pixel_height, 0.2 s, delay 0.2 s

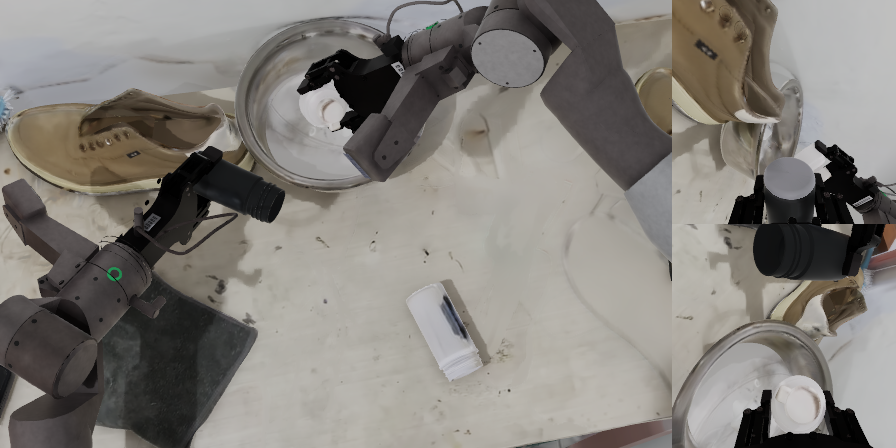R -13 906 457, -67 74 8, -61 -61 50, 47. L -132 901 371, 49 35 80, 11 -93 35, 43. Camera 1053, 0 94 33, 100 0 0

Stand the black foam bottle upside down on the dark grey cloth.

R311123087500512480456 L194192149510500519457
